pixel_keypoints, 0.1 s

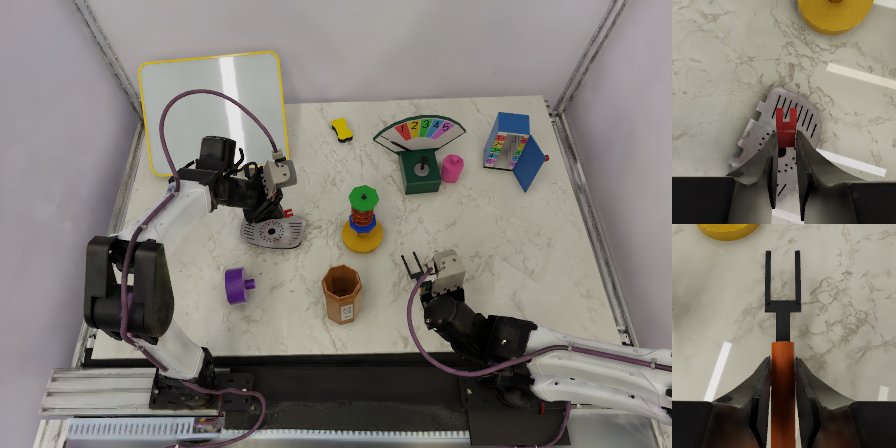R 188 145 941, -24 -46 86, 95 -27 12, 18. L -122 -30 994, 73 9 68, 30 84 -44, 13. Camera 963, -3 -50 -87

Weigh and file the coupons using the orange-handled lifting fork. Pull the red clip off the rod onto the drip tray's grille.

R618664500587608501596604499 L390482523440495524437483517
